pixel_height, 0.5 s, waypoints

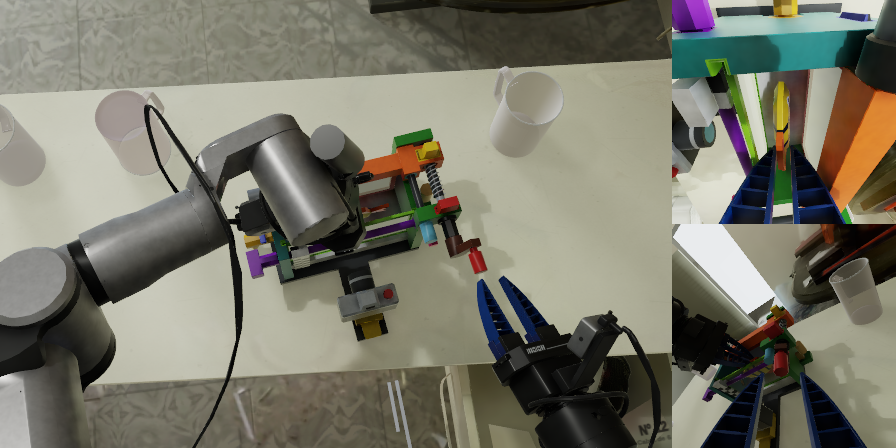R 192 965 198, -40 19 89, 78 58 23, 35. L 17 1016 315, 22 96 17, -25 -12 96, 13. Camera 1125, 0 96 28, 100 0 0

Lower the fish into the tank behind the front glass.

R494290160500500500499 L345208137500500501499
